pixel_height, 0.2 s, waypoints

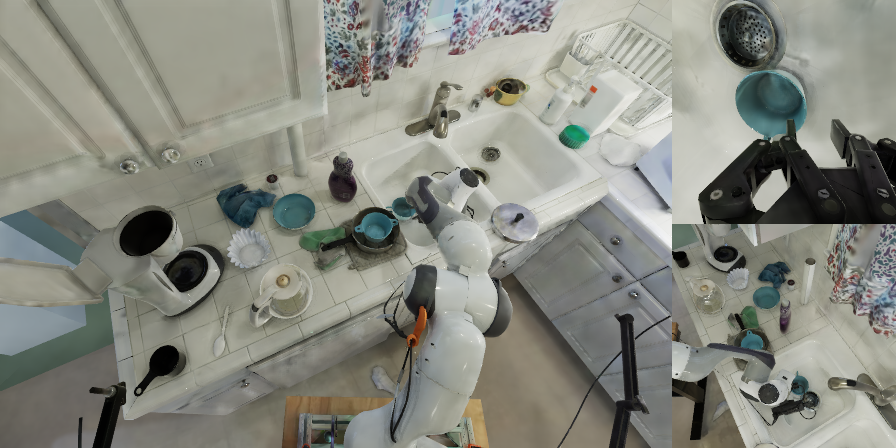R 298 1104 697, -26 93 24, 15 29 -95, 35. Camera 1205, -1 86 51, 100 1 0

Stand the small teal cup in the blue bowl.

R410217057500501499499
